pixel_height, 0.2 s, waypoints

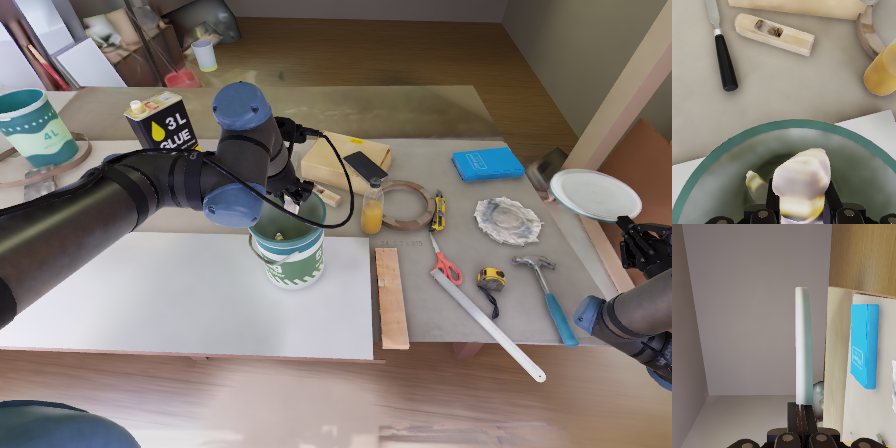R 613 524 467, -8 1 100, 1 100 0, 3. L -109 510 532, 10 92 37, 96 0 -27, 29. Camera 746, -1 75 67, 100 1 0

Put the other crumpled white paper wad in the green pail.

R624222222500500500497 L294217176500500500471
